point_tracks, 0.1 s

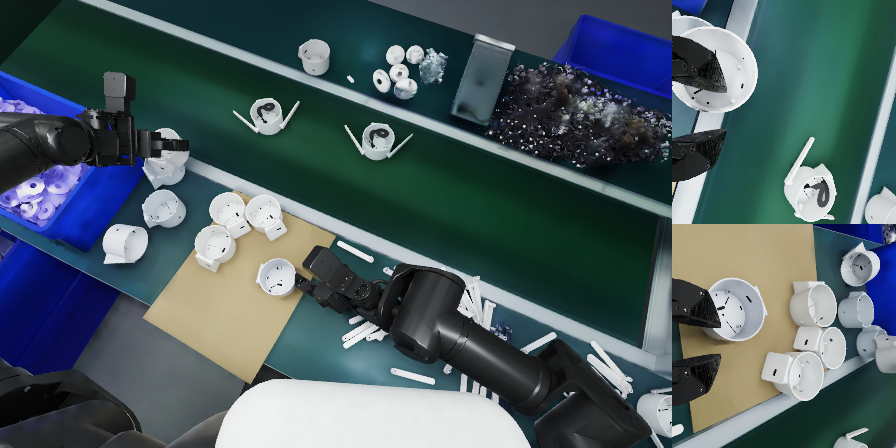R -73 103 793, -57 -14 81, 58 -77 27, 26. L -396 -200 880, 16 -20 97, 98 13 -13, 37. Camera 897, 0 -32 -95
0: (333.4, 284.9, 0.695)
1: (297.3, 278.0, 0.786)
2: (309.6, 261.7, 0.799)
10: (145.1, 143.3, 0.764)
11: (188.4, 145.3, 0.876)
12: (167.4, 143.1, 0.883)

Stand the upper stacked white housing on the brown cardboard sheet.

0: (355.1, 301.2, 0.667)
1: (314.6, 289.2, 0.757)
2: (327.8, 272.5, 0.769)
10: (148.4, 145.1, 0.774)
11: (190.5, 147.1, 0.887)
12: (170.1, 144.9, 0.894)
